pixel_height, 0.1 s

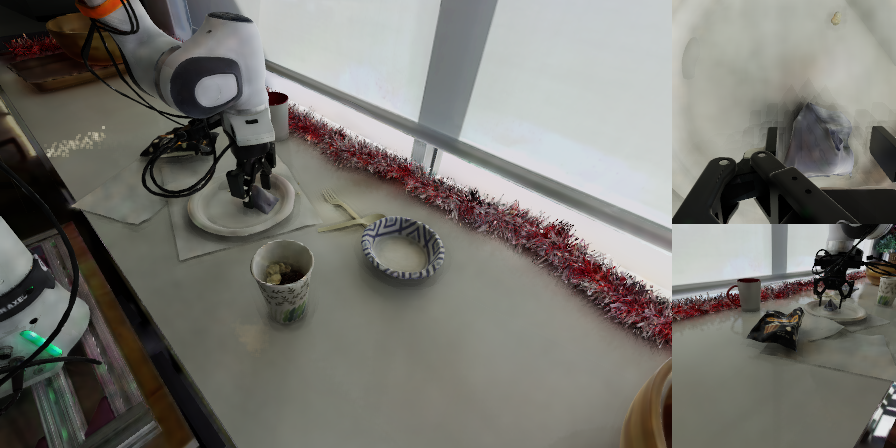R -159 473 603, -1 100 0, 37 0 93, 70. Camera 494, 2 68 74, 100 -3 0

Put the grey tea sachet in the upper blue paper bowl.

R257195021500500500499
